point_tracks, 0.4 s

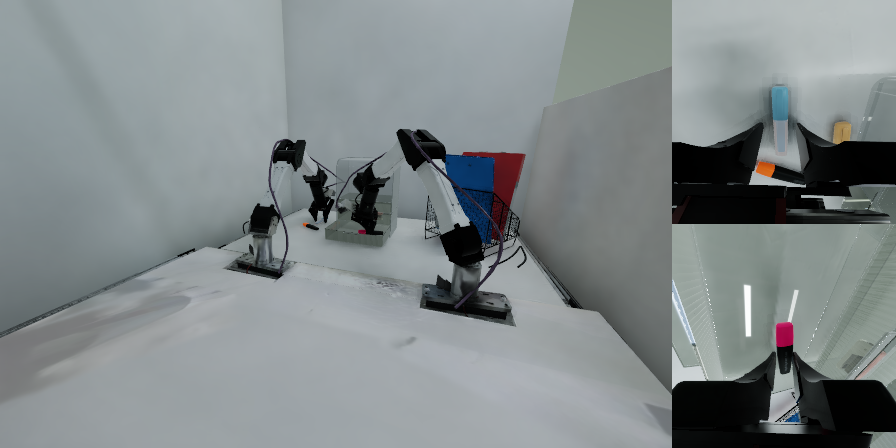R 139 23 1138, -15 77 62, 13 -61 78, 24. L -75 -26 1394, 19 73 66, 90 13 -41, 50. Camera 399, 0 -96 -29
0: (376.4, 206.2, 1.063)
1: (369.1, 232.8, 1.121)
2: (369.5, 226.3, 1.155)
10: (315.7, 200.4, 1.315)
11: (327.5, 219.8, 1.380)
12: (315.4, 218.1, 1.408)

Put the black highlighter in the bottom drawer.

0: (376.4, 207.7, 1.064)
1: (369.0, 232.4, 1.130)
2: (369.1, 229.3, 1.146)
10: (315.7, 200.4, 1.315)
11: (327.5, 219.7, 1.380)
12: (315.4, 218.1, 1.408)
